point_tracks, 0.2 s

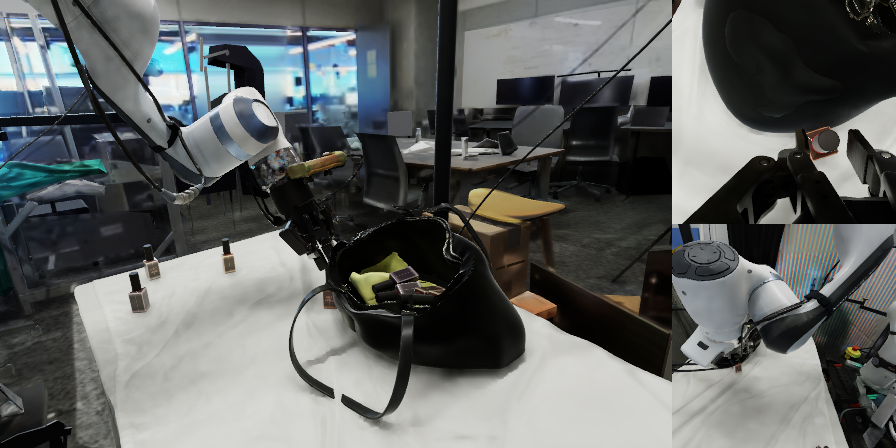R -17 67 751, 47 88 3, -51 30 -81, 34. Camera 397, -4 -95 -32
0: (296.7, 203.4, 0.748)
1: (334.5, 254.4, 0.773)
2: (319.4, 265.1, 0.729)

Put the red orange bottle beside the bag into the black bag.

0: (297.0, 210.9, 0.746)
1: (334.3, 261.5, 0.775)
2: (320.2, 272.8, 0.729)
